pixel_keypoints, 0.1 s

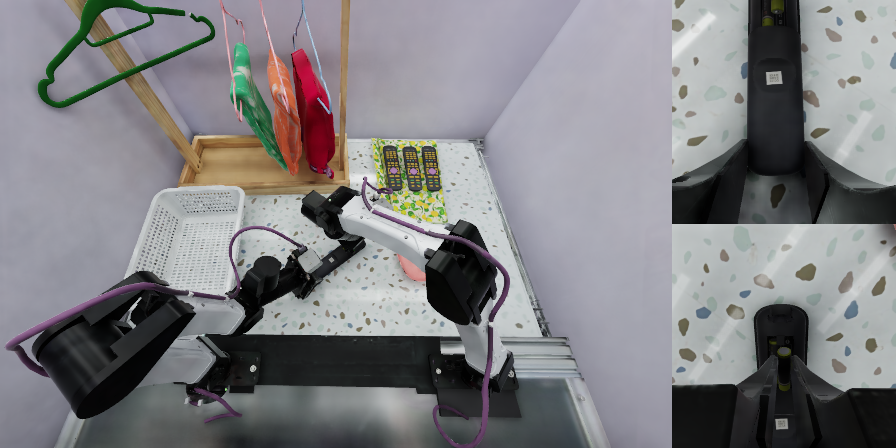R 55 47 709, 42 9 90, 61 71 -35, 9. L -60 139 702, 71 -25 65, 60 71 -38, 47. Camera 703, 0 -47 -88

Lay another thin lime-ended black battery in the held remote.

R502526521517524514521532519 L443599500481577513477568488
